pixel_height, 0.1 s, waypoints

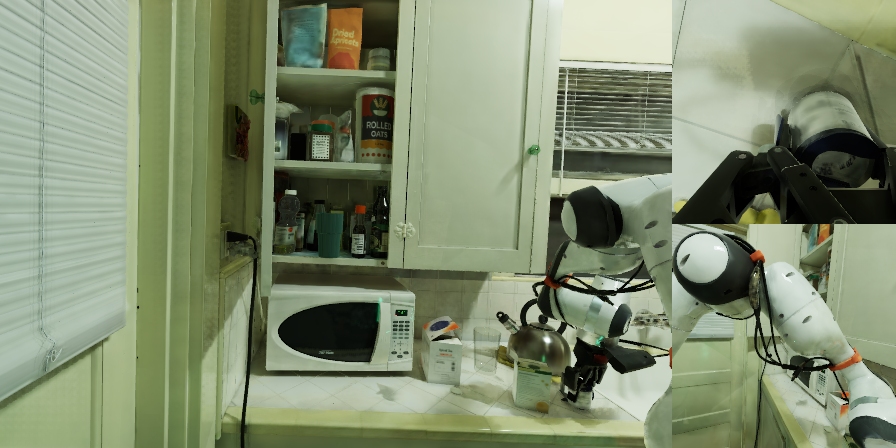R 691 483 879, -7 98 16, -92 0 -38, 53. Camera 511, 0 4 100, 100 -4 0

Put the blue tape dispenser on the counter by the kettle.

R579395030500500499536
